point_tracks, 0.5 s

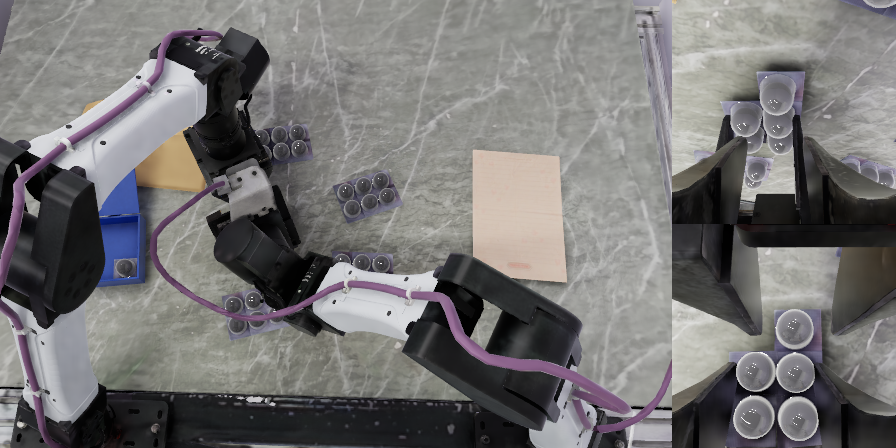R -127 -1 847, -39 -56 73, 89 -42 16, 50. L -132 -47 827, 0 36 93, 89 -42 16, 37. Camera 833, 1 -33 -94
0: (275.8, 273.3, 0.759)
1: (228.5, 233.0, 0.842)
2: (271.7, 213.1, 0.853)
10: (230.4, 151.8, 0.715)
11: (262.4, 183.1, 0.831)
12: (226.5, 199.3, 0.822)

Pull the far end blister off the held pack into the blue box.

0: (275.8, 273.3, 0.759)
1: (230.2, 232.3, 0.842)
2: (270.1, 213.8, 0.852)
10: (234.6, 155.3, 0.724)
11: (265.3, 183.9, 0.842)
12: (229.3, 199.8, 0.833)
